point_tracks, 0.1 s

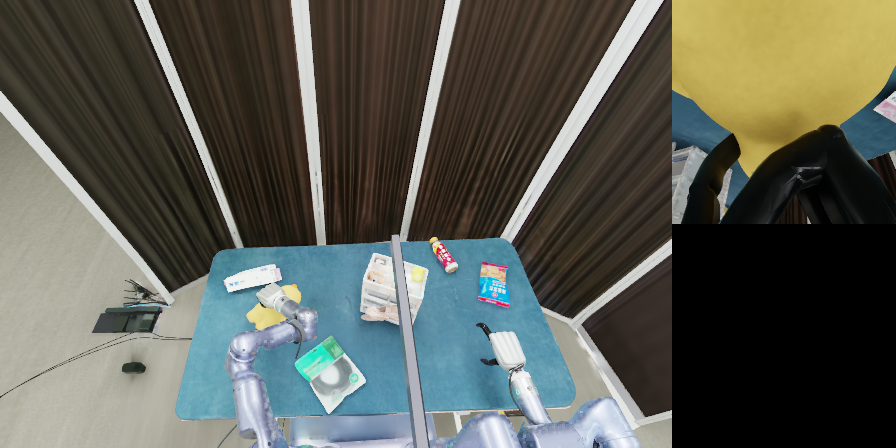R 470 382 1091, -52 18 84, -8 -98 17, 97, tips -22 72 135, -27 154 137, -33 83 83, -47 78 71, -63 78 62. L -204 285 1259, 34 33 88, -70 -54 47, 68, tips 17 83 126, 30 138 139, 35 82 82, 45 77 65, 61 80 55. Camera 1289, -3 -63 -78
0: (518.6, 347.7, 0.991)
1: (485.2, 362.3, 1.081)
2: (479.8, 324.3, 1.101)
3: (-0.022, 0.072, 0.135)
4: (-0.027, 0.154, 0.137)
5: (-0.033, 0.083, 0.083)
6: (-0.047, 0.078, 0.071)
7: (-0.063, 0.078, 0.062)
10: (263.8, 296.4, 1.153)
11: (273.7, 293.5, 1.280)
12: (288.4, 308.9, 1.238)
13: (0.017, 0.083, 0.126)
14: (0.030, 0.138, 0.139)
15: (0.035, 0.082, 0.082)
16: (0.045, 0.077, 0.065)
17: (0.061, 0.080, 0.055)

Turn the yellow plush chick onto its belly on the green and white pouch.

10: (264.7, 296.7, 1.144)
11: (278.5, 297.6, 1.259)
12: (285.6, 305.0, 1.239)
